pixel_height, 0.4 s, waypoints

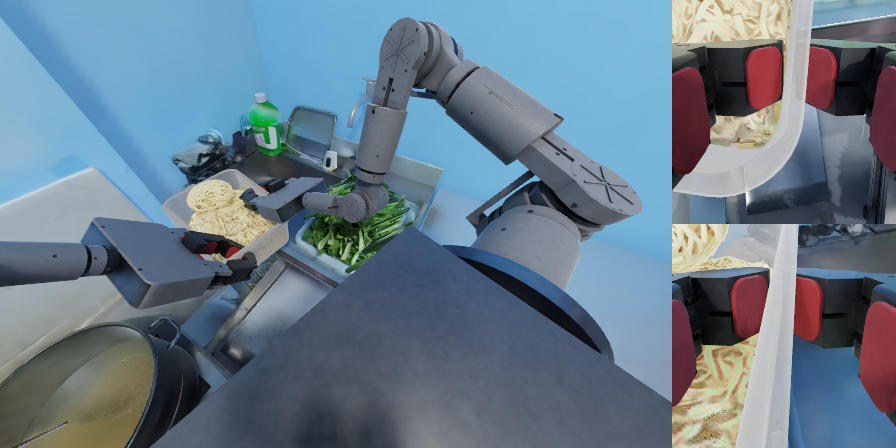R -284 503 579, -71 40 58, 65 7 76, 3. L -245 500 313, 29 80 53, 76 14 -63, 3. Base. Head -42 50. Camera 876, 0 76 65, 100 0 0

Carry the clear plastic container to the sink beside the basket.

R255192373500500500498 L245255376500500500497 B501499492 E501501
